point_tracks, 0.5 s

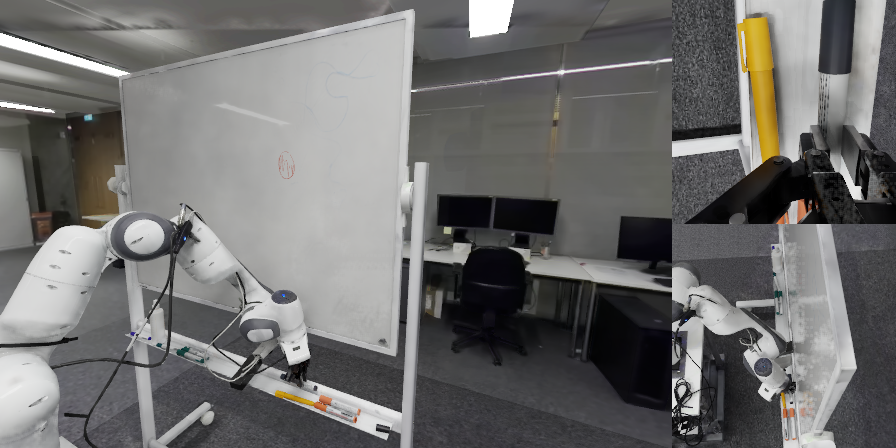R -110 512 991, 11 91 40, 43 -41 81, 17. Camera 711, 1 -99 -16
0: (296.2, 353.8, 0.943)
1: (299.1, 385.6, 0.976)
2: (305.1, 376.2, 1.006)

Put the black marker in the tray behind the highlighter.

0: (296.6, 357.2, 0.943)
1: (300.8, 386.9, 0.983)
2: (304.1, 381.6, 0.999)
